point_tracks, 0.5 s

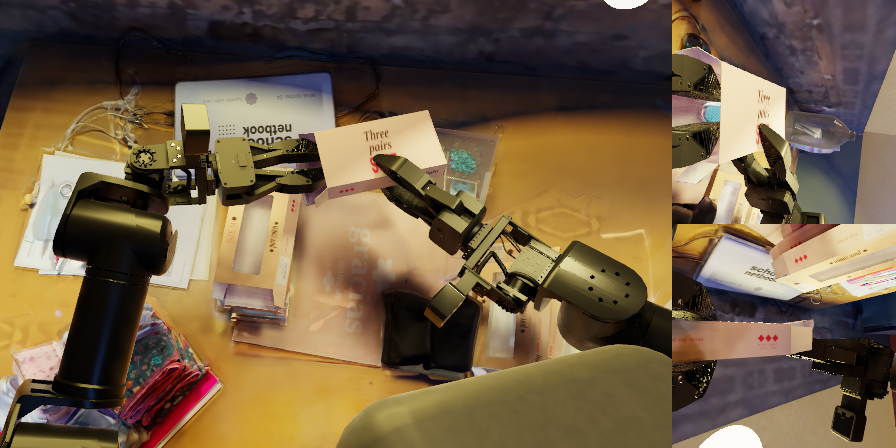R 64 -83 735, -75 -60 28, -2 -40 -91, 34. L -11 -89 741, 95 -12 29, 23 89 -39, 19. Camera 869, 0 -31 -95
0: (445.8, 216.1, 0.701)
1: (378.4, 176.5, 0.760)
2: (380.4, 158.0, 0.711)
10: (247.2, 170.6, 0.706)
11: (331.6, 174.7, 0.733)
12: (325.6, 152.4, 0.748)

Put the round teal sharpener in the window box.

0: (445.8, 216.2, 0.701)
1: (378.3, 176.2, 0.758)
2: (380.2, 158.5, 0.712)
10: (250.1, 170.8, 0.707)
11: (335.0, 178.6, 0.732)
12: (327.6, 149.9, 0.751)
